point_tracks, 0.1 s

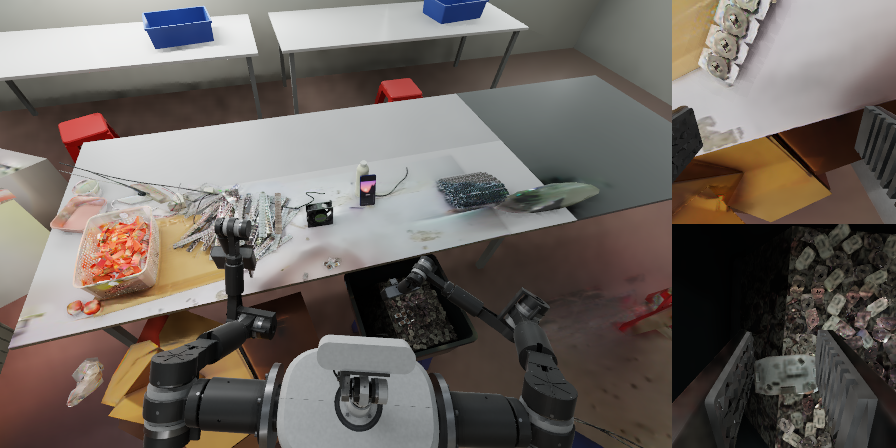R 246 307 1383, -12 39 91, 95 -24 22, 30. L -367 188 1224, -1 64 77, 100 5 -3, 80. Camera 1163, 2 -63 -78
0: (401.1, 289.2, 1.273)
1: (387.5, 296.4, 1.377)
2: (397.8, 293.1, 1.388)
10: (233.2, 255.3, 1.132)
11: (253.5, 273.7, 1.223)
12: (227.8, 272.3, 1.226)

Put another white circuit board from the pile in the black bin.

0: (407.0, 306.2, 1.300)
1: (394.0, 312.3, 1.404)
2: (402.9, 309.3, 1.414)
10: (233.1, 255.3, 1.132)
11: (253.5, 273.7, 1.223)
12: (227.8, 272.3, 1.226)
